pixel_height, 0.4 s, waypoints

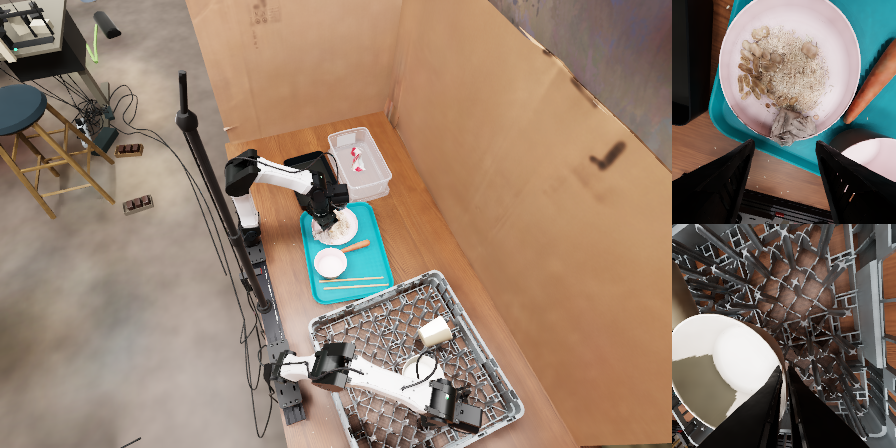R 250 1121 125, 13 97 21, 13 19 -97, 4. L -52 1183 736, 4 100 5, 62 2 -78, 65. Camera 1277, 0 85 53, 100 0 0

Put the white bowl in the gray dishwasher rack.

R428400159500499497496 L323223095500500499501
